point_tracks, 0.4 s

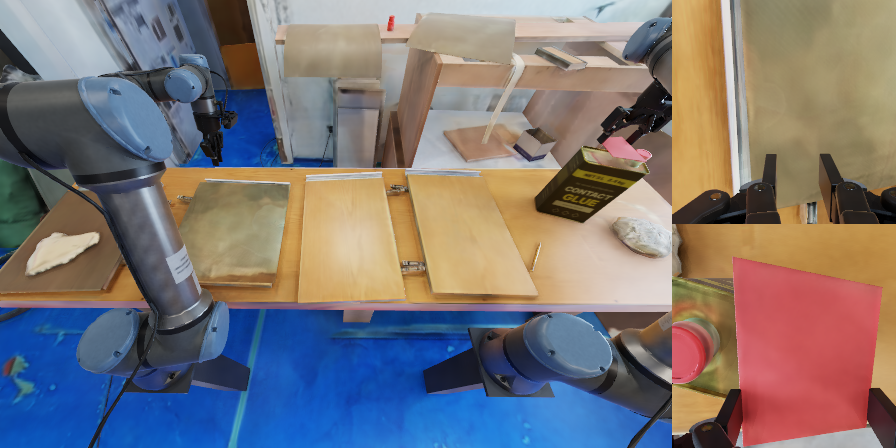R 825 -244 755, 0 59 81, -100 -5 4, 77. L -431 -230 927, -6 78 62, -2 62 -78, 28. Camera 761, 0 -59 -81
0: (655.4, 102.3, 0.658)
1: (631.4, 142.4, 0.753)
2: (597.5, 141.1, 0.757)
10: (209.1, 127.2, 0.853)
11: (214.9, 163.6, 0.909)
12: (219.9, 158.0, 0.946)

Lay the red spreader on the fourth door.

0: (620.7, 122.0, 0.629)
1: (598.3, 160.9, 0.725)
2: (567.2, 159.7, 0.728)
